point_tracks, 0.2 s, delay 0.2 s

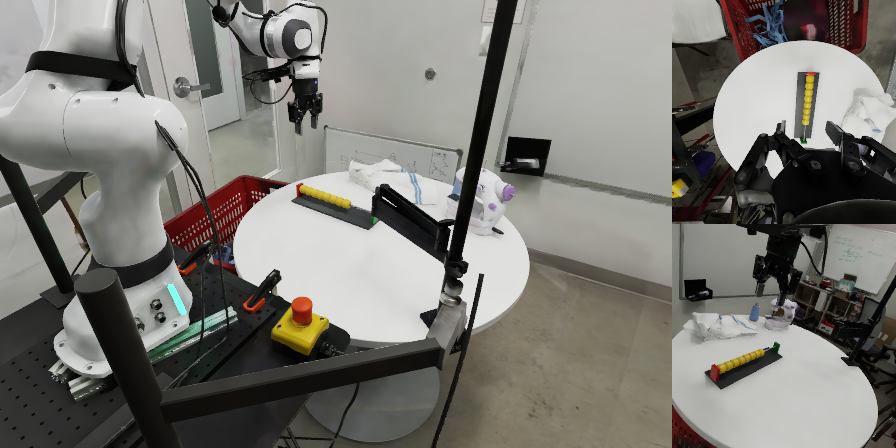R -87 -285 1179, 0 84 54, 57 -45 69, 70. Camera 687, 0 -84 -54
0: (305.5, 89.6, 1.114)
1: (297.7, 134.5, 1.148)
2: (316.2, 126.2, 1.210)

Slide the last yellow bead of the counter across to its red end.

done
